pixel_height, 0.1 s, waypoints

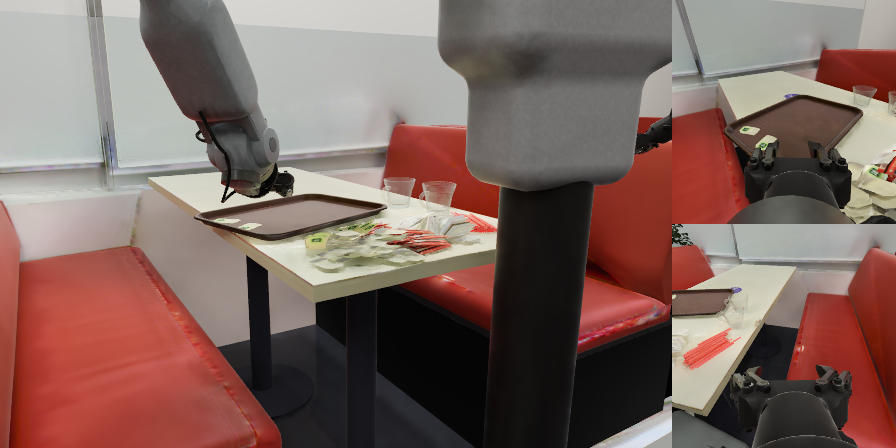R 621 152 1222, -56 57 60, 73 -2 69, 89. L -131 185 1042, 1 38 93, 100 2 -2, 51. Camera 288, 0 23 97, 100 1 0

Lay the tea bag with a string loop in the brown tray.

L303196108496481495501
